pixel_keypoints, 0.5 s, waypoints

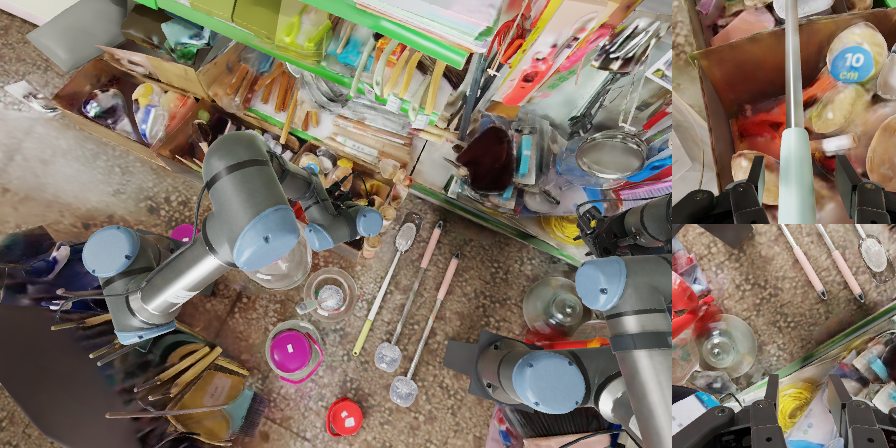R 547 45 881, -1 24 97, -53 -83 20, 35. L -37 -62 1312, -41 -19 89, 70 -70 17, 50. Camera 1509, 0 -24 -97

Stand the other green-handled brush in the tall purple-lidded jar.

R786513500757548499739513501 L500479516488466512482475517
